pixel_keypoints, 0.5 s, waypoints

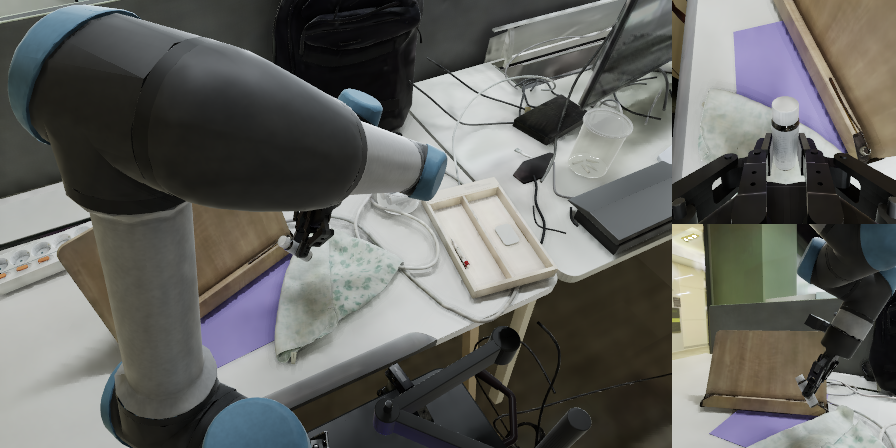R -66 38 961, -37 80 48, -38 -60 70, 22. Camera 875, 0 -66 -75

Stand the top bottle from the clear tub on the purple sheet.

R441585494389649452386636434
